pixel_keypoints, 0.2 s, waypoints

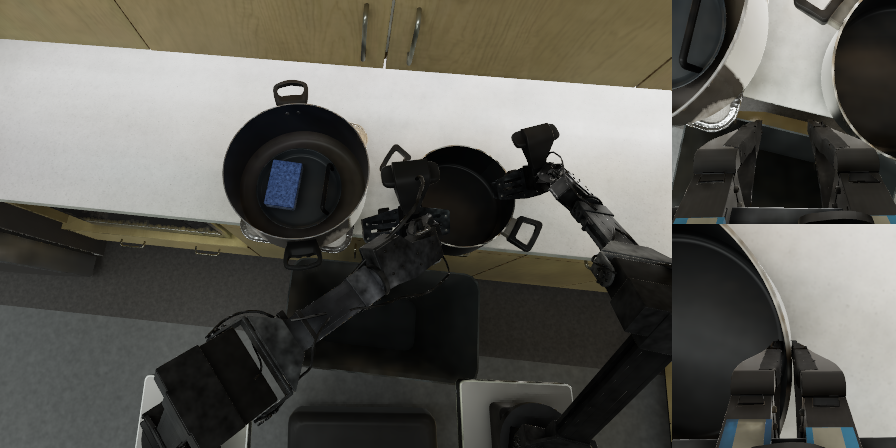R 400 -96 924, -9 -12 99, 97 -23 5, 6. L 112 -11 767, -7 -22 97, 99 -12 4, 36. Camera 970, -3 -25 -97

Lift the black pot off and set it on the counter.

R738445486701441488708439487 L541493423547479437520482440
